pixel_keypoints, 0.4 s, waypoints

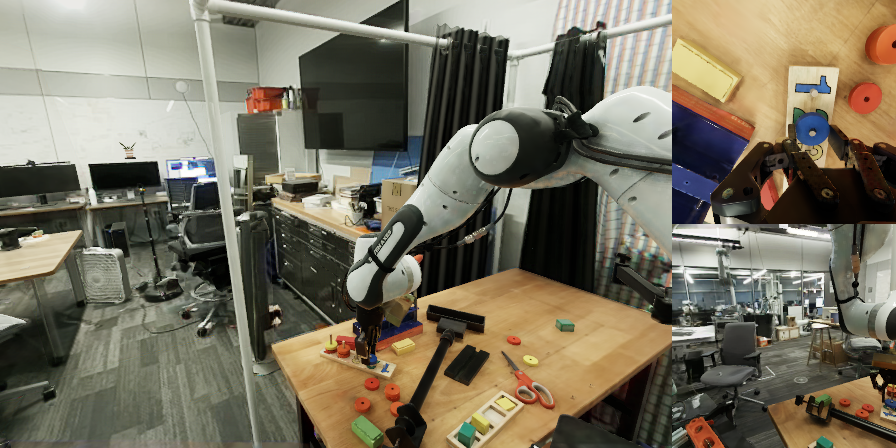R 91 361 892, 2 97 24, -46 23 -86, 37. Camera 603, -2 -97 -24

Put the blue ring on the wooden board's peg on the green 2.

R532642508534696491531703526
